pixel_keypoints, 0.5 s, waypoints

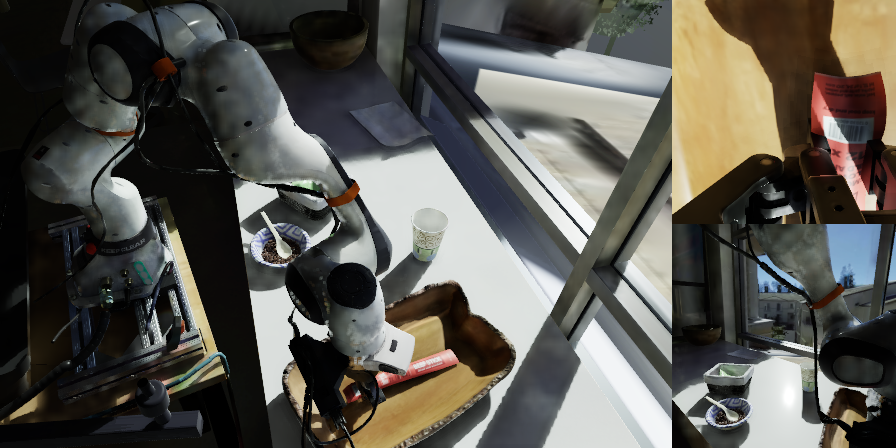R 53 313 904, 10 68 73, -42 -64 65, 20. Camera 895, -1 -72 -69

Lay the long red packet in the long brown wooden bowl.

R525707499533757506527744492
